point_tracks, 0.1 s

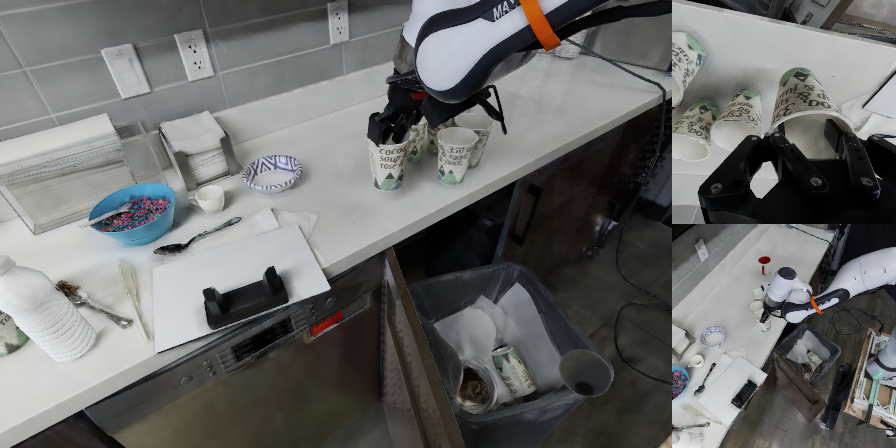R 102 -156 719, -17 53 83, -76 46 -46, 52. Camera 517, -7 -76 -65
0: (408.5, 93.5, 0.620)
1: (400.5, 137.6, 0.736)
2: (374.8, 151.0, 0.703)

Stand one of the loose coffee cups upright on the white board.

0: (364.6, 103.9, 0.597)
1: (360.0, 148.2, 0.713)
2: (334.3, 163.9, 0.675)
